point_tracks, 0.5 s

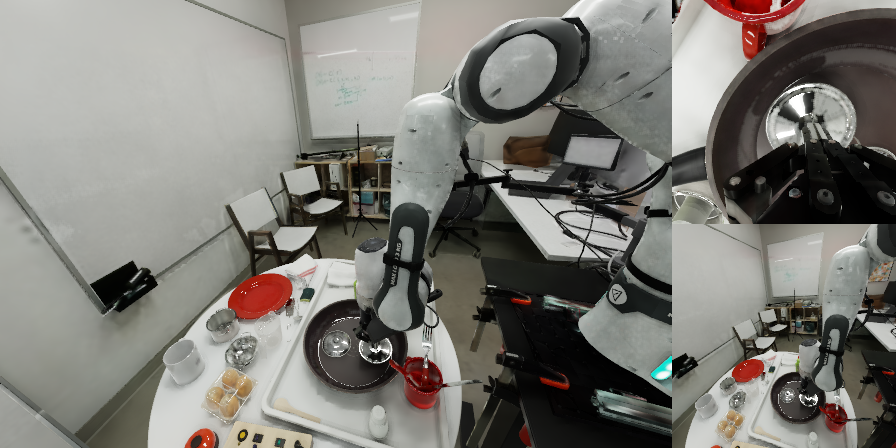R 114 352 695, 10 90 43, -92 25 -30, 2. Camera 694, -8 -89 -45
0: (373.6, 313.6, 0.643)
1: (378.0, 341.9, 0.698)
2: (371.4, 344.9, 0.691)

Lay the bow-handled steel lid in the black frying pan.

0: (371.7, 319.7, 0.657)
1: (375.2, 346.4, 0.715)
2: (369.3, 348.9, 0.709)
